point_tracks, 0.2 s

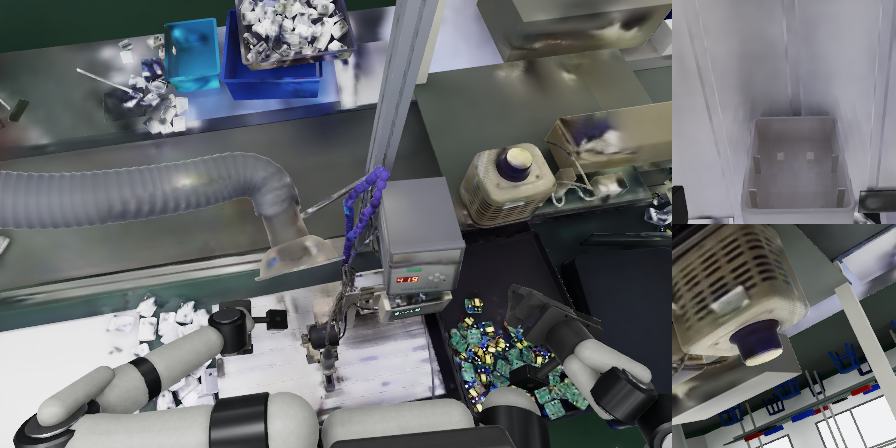R 330 127 719, -4 -40 92, -89 -40 -21, 89. L -222 251 995, -12 45 88, 13 89 -44, 70. Camera 1063, 0 -44 -90
0: (576.0, 349.6, 0.609)
1: (562.3, 313.0, 0.730)
2: (509.6, 289.2, 0.707)
10: (233.8, 320.6, 0.889)
11: (239.0, 354.1, 0.975)
12: (237.7, 314.7, 1.014)

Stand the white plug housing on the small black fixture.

10: (233.9, 321.4, 0.896)
11: (239.0, 354.8, 0.982)
12: (237.4, 315.9, 1.022)
